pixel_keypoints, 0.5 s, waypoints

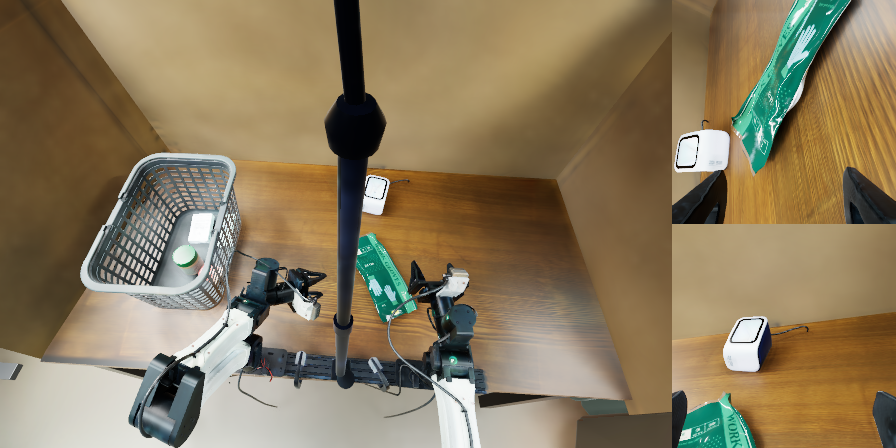R 262 117 868, -5 -81 58, 98 8 19, 102. L -45 174 913, 83 -6 56, -19 90 38, 56. Camera 979, 1 -54 -84

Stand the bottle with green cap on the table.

R606628500575563500616566500 L413582389455579414449532423
